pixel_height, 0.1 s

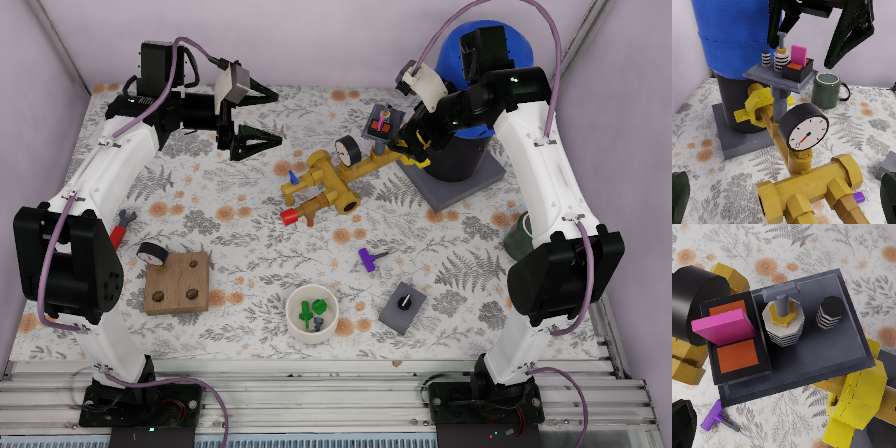R 151 666 571, -53 76 38, 56 -2 83, 92. L -80 644 564, 97 22 12, 13 -1 -99, 92. Camera 956, 3 87 49, 100 -4 0

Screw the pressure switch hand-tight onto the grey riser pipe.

R404124303503483507501 L272118312500500500501
